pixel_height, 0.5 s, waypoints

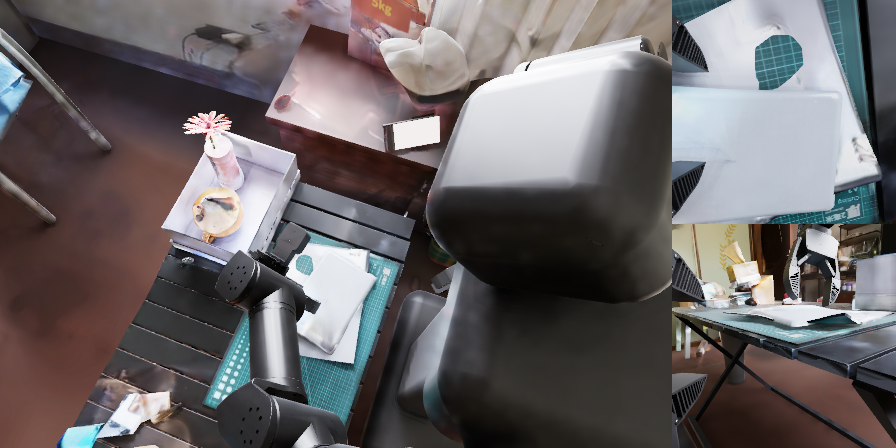R 228 1083 312, -88 21 -42, 19 98 8, 59. L -75 1075 283, 33 94 7, 79 -24 -56, 73. Camera 1102, 0 92 40, 100 0 0

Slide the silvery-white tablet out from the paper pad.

R436286019501499500501 L304297019500501500499
